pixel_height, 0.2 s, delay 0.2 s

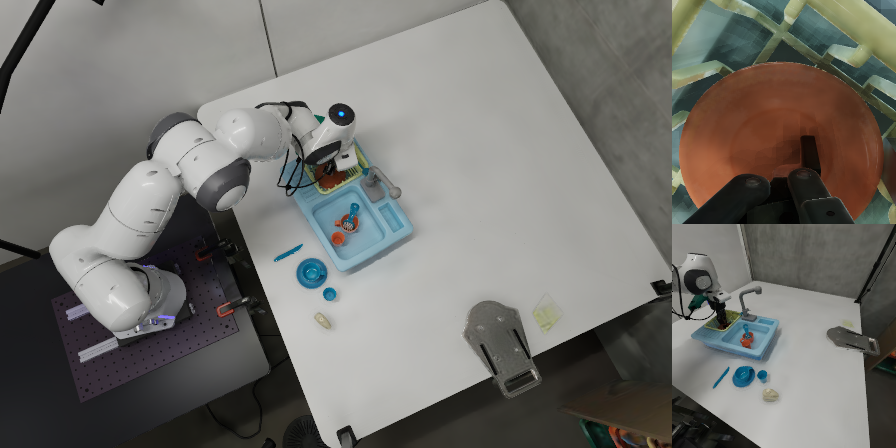R -6 1388 591, -7 100 1, 41 1 91, 36. Camera 1449, 0 96 27, 100 0 0

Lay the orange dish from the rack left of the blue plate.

R333166061497500501499
